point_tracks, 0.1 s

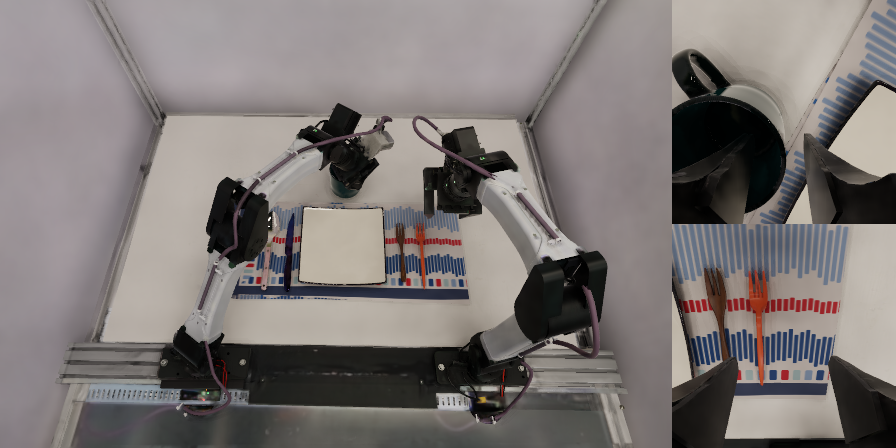R 251 -28 928, 2 11 99, 100 0 -2, 69. L 53 -116 1056, 52 18 83, 44 78 -44, 36. Camera 942, 0 -49 -87
0: (460.3, 203.5, 0.809)
1: (425.7, 211.9, 0.929)
2: (464.7, 211.8, 0.927)
10: (331.8, 165.8, 0.956)
11: (361.1, 187.6, 1.043)
12: (351.3, 171.8, 1.068)

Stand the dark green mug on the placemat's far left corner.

0: (460.3, 203.5, 0.809)
1: (425.5, 211.9, 0.929)
2: (464.7, 211.8, 0.927)
10: (331.9, 166.6, 0.958)
11: (360.7, 188.7, 1.046)
12: (351.0, 173.2, 1.071)
